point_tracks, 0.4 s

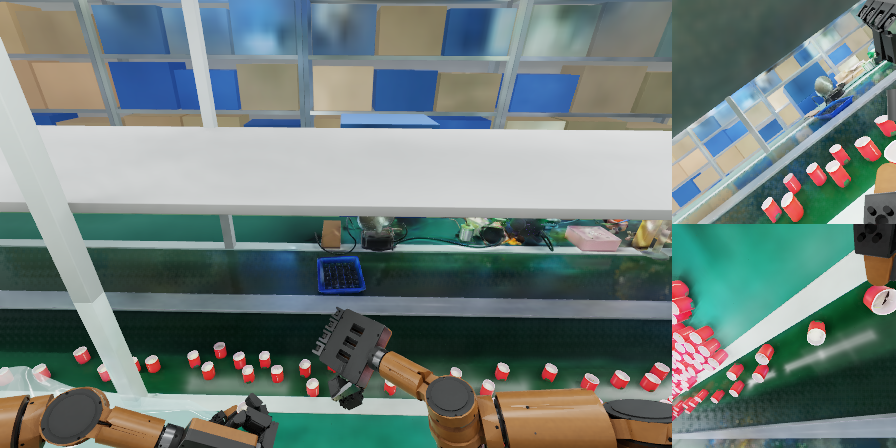R 41 358 771, 36 74 57, 21 53 -82, 47, tips -95 -76 147, -101 -123 154, -78 -141 150, -37 -90 44, -19 -109 36. L -188 398 689, 1 -29 96, 100 -7 -3, 14, tips -99 80 143, -95 113 144, -56 106 133, -37 91 43, -18 109 35. Base. Camera 751, 1 -89 -45
0: (334.9, 346.5, 0.703)
1: (349.5, 360.3, 0.798)
2: (356.5, 385.8, 0.743)
3: (-0.095, -0.076, 0.147)
4: (-0.101, -0.123, 0.154)
5: (-0.078, -0.141, 0.150)
6: (-0.037, -0.090, 0.044)
7: (-0.019, -0.109, 0.036)
10: (230.7, 465.3, 0.575)
11: (256.5, 408.3, 0.689)
12: (240.7, 409.1, 0.690)
13: (-0.099, 0.080, 0.143)
14: (-0.095, 0.113, 0.144)
15: (-0.056, 0.106, 0.133)
16: (-0.037, 0.091, 0.043)
17: (-0.018, 0.109, 0.035)
base: (0.000, 0.000, 0.000)

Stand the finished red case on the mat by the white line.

0: (334.9, 346.5, 0.703)
1: (349.6, 360.5, 0.798)
2: (356.5, 385.6, 0.744)
3: (-0.096, -0.076, 0.147)
6: (-0.037, -0.090, 0.043)
10: (231.0, 473.5, 0.592)
11: (255.1, 417.5, 0.707)
12: (240.7, 418.5, 0.708)
13: (-0.099, 0.080, 0.144)
14: (-0.095, 0.112, 0.144)
